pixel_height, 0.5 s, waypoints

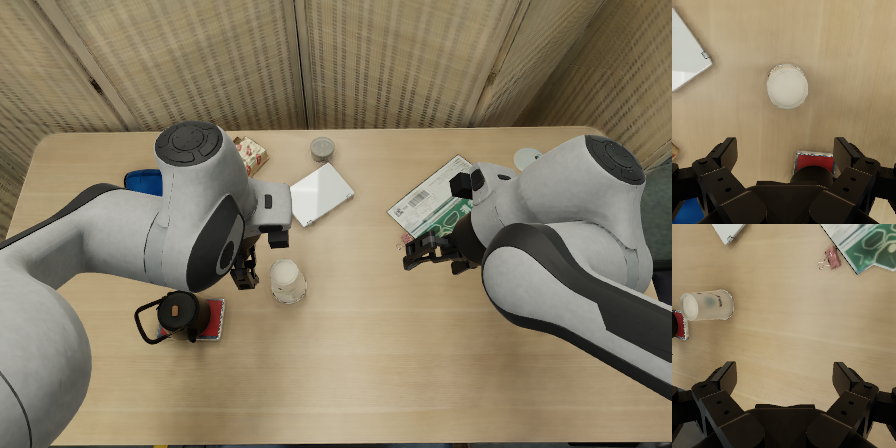R 149 673 239, -39 92 -2, 92 39 5, 85. L -150 699 269, 2 100 0, 7 0 -100, 85. Camera 880, -1 91 42, 100 1 0

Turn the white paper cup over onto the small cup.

R432266207500500500501 L251257181499502500501
